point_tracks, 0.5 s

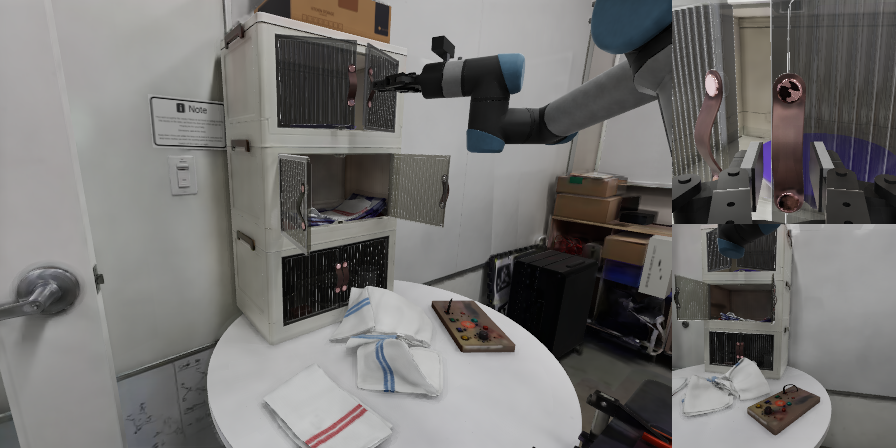R 115 -340 801, -84 -13 53, 55 -20 81, 27. Camera 538, 1 -97 -23
0: (431.0, 81.4, 0.738)
1: (378.5, 84.7, 0.782)
2: (386.6, 87.5, 0.820)

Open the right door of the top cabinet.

0: (427.7, 83.1, 0.749)
1: (375.8, 86.2, 0.791)
2: (383.7, 89.0, 0.830)
